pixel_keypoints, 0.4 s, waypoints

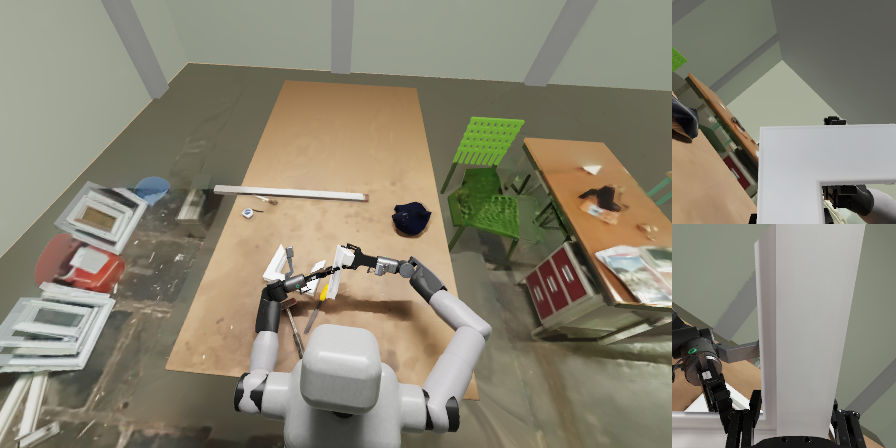R 25 123 1105, -98 -22 1, 22 -98 -1, 59. L 0 182 1163, 94 -34 6, 7 3 -100, 59. Camera 1221, 2 -62 -79

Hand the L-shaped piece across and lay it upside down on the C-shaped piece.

R536556500504563500508530500 L473580501501567517500564483
